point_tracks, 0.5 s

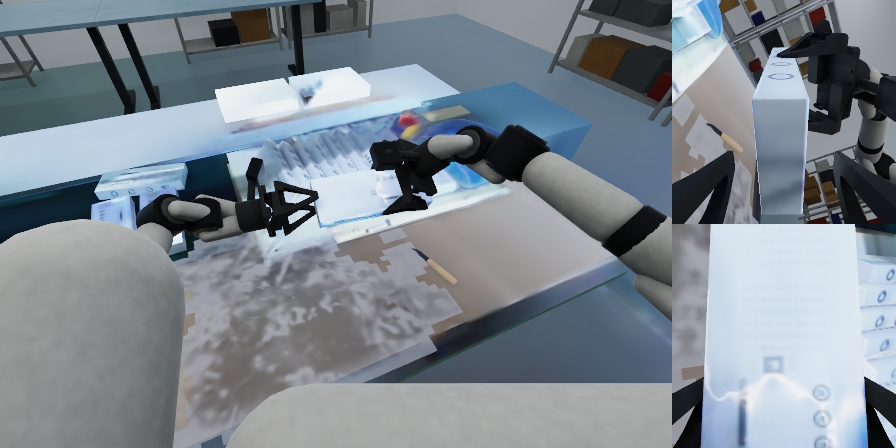R 88 -65 638, -62 41 67, -23 -91 34, 88. L -45 -38 621, 97 -20 16, 8 -36 -93, 63. Base. Camera 591, -1 -69 -72
0: (432.5, 156.2, 0.558)
1: (389.9, 215.8, 0.620)
2: (374.0, 166.5, 0.657)
10: (247.1, 216.6, 0.602)
11: (312.1, 194.0, 0.583)
12: (311.5, 212.4, 0.660)
base: (0.000, 0.000, 0.000)

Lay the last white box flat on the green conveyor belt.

0: (432.5, 156.2, 0.558)
1: (388.5, 211.6, 0.623)
2: (375.3, 170.4, 0.654)
10: (255.1, 215.9, 0.605)
11: (320.0, 193.7, 0.587)
12: (318.5, 211.6, 0.662)
